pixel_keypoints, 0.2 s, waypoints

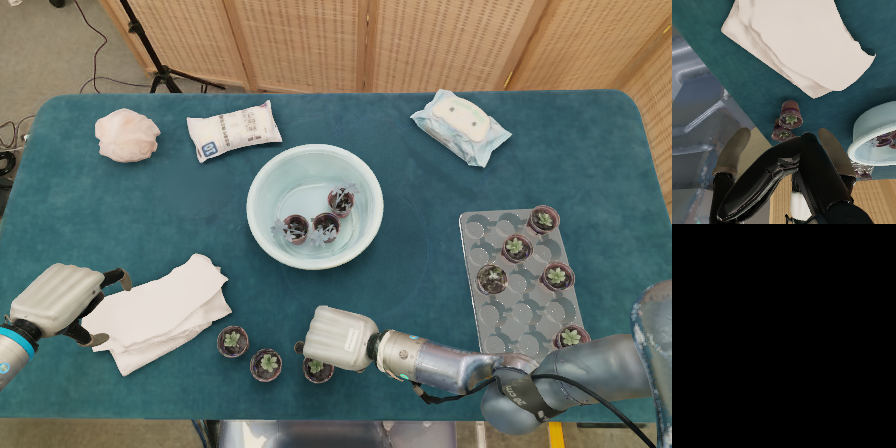R -3 221 738, -9 68 73, -95 -27 13, 66, tips -22 86 128, -36 141 144, -29 81 87, -42 78 75, -55 82 61. L -346 135 689, 52 45 72, 28 -89 35, 70, tips 33 80 127, 49 139 137, 46 76 89, 53 76 66, 69 76 56. Camera 859, -2 -37 -93

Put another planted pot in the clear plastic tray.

R497648502518715501465689502t500500500i500499500 L202589500293587501265674499t500500500i500499500
